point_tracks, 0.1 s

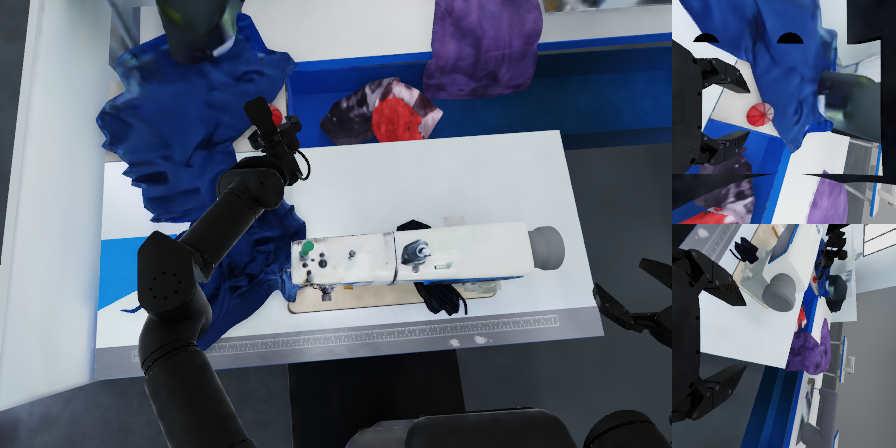R 571 93 796, -35 -59 73, 90 -44 7, 108. L -162 -248 988, -24 -43 87, 91 -42 4, 76. Camera 948, 1 -21 -98
0: (667.1, 313.0, 0.708)
1: (584.6, 282.8, 0.791)
2: (636.8, 255.3, 0.800)
10: (278.0, 138.6, 0.883)
11: (290.0, 120.2, 0.990)
12: (255.9, 135.5, 0.986)

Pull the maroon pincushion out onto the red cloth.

10: (278.8, 133.8, 0.897)
11: (289.9, 115.8, 1.003)
12: (256.1, 130.2, 0.998)
